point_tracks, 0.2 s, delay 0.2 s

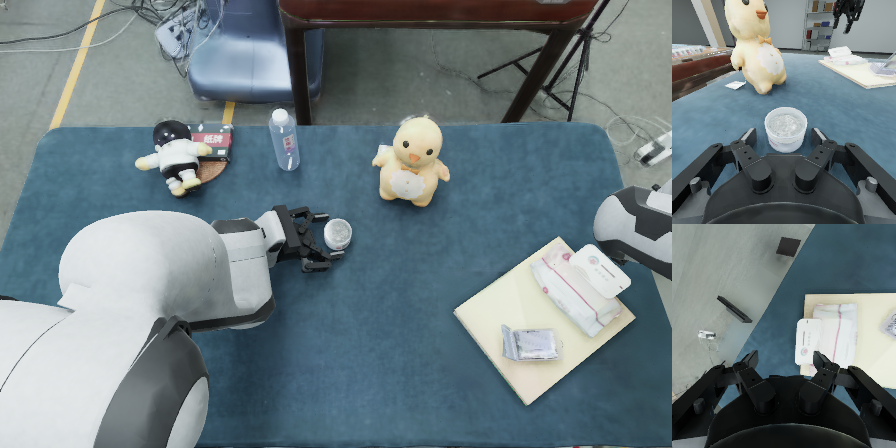R 567 38 767, 23 36 90, -80 60 -4, 85. L -8 26 895, 82 -11 56, 37 86 -36, 85. Camera 851, 0 -39 -92
0: (668.5, 220.8, 0.659)
1: (657.1, 227.6, 0.769)
2: (614.5, 260.9, 0.765)
10: (284.0, 243.1, 0.828)
11: (341.3, 256.7, 0.876)
12: (324.0, 215.5, 0.914)

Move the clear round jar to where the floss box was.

0: (668.4, 220.3, 0.663)
1: (657.2, 227.1, 0.773)
2: (614.7, 260.2, 0.769)
10: (283.4, 244.4, 0.826)
11: (340.7, 258.1, 0.874)
12: (323.5, 216.8, 0.913)
